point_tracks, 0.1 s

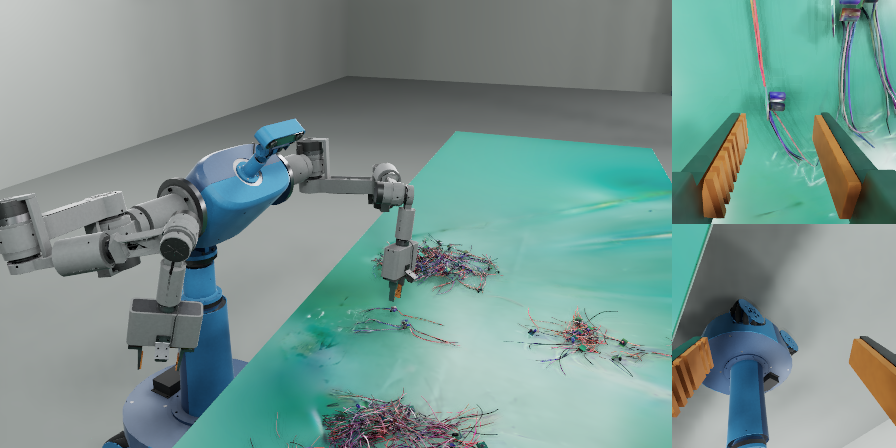R -364 287 1242, -25 84 48, -95 -11 -29, 68. L 168 202 1713, -10 96 25, -52 16 -84, 32. Base. Camera 840, 0 -94 -34
0: (165.6, 318.7, 1.184)
1: (181.1, 364.1, 1.255)
2: (136.8, 362.3, 1.229)
10: (400.7, 254.9, 1.683)
11: (391.1, 297.4, 1.691)
12: (399.2, 292.6, 1.735)
base: (0.000, 0.000, 0.000)

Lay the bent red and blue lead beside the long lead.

0: (165.5, 318.7, 1.184)
1: (181.0, 364.1, 1.255)
2: (136.7, 362.3, 1.229)
10: (402.8, 240.9, 1.681)
11: (393.0, 283.4, 1.691)
12: (402.0, 279.0, 1.733)
base: (0.000, 0.000, -0.001)
